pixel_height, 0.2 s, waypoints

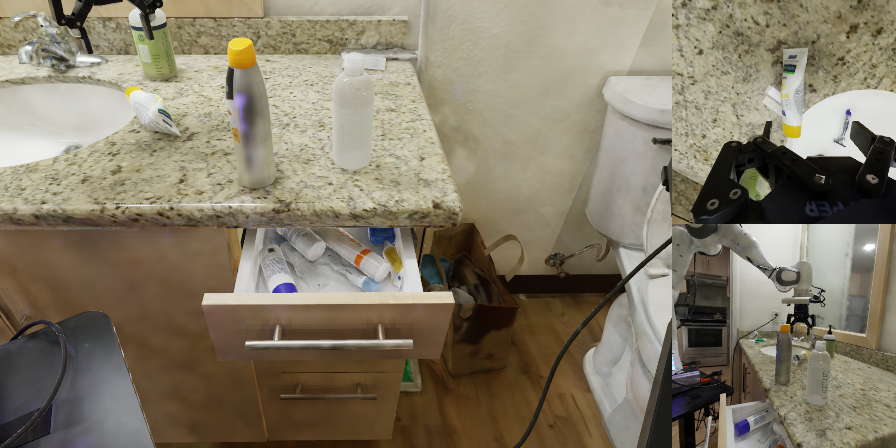R -329 256 718, 2 100 -1, -79 1 -62, 88. Camera 386, 0 65 76, 100 0 0

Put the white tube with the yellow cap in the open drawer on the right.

R129044127501499500500
